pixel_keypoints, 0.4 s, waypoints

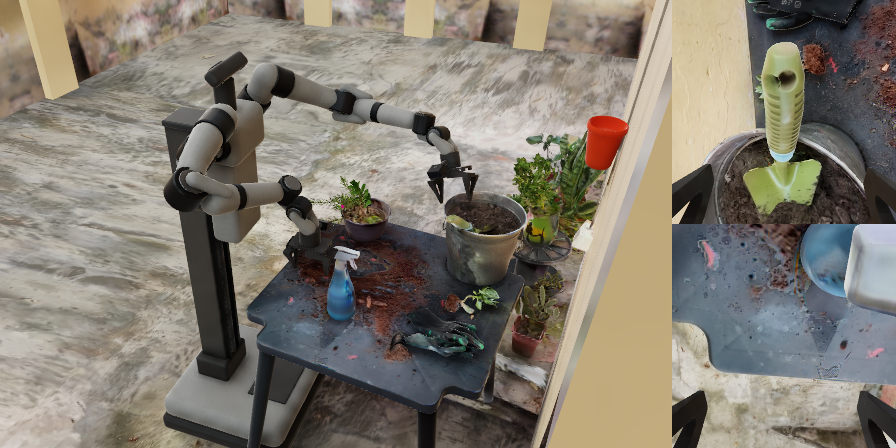R -69 122 1752, 0 82 57, 94 20 -29, 89. L 349 -75 1854, 15 98 10, -78 5 62, 89. Camera 1299, 0 -83 -56

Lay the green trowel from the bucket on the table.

L614401496602465498637460494
